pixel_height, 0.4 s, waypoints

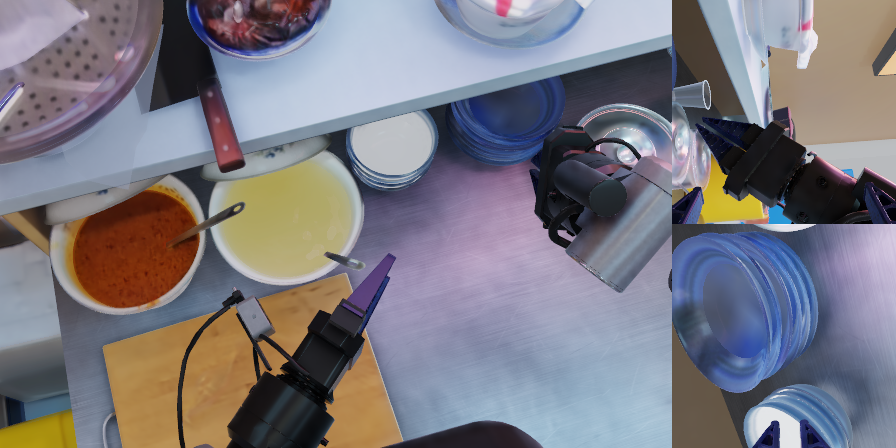R 265 859 421, 1 80 60, -5 60 -80, 12. L 52 752 241, 52 -4 85, 0 -100 -5, 83. Camera 1084, 0 93 37, 100 0 0

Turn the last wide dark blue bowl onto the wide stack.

R537169224499500500501 L384272332500500500502
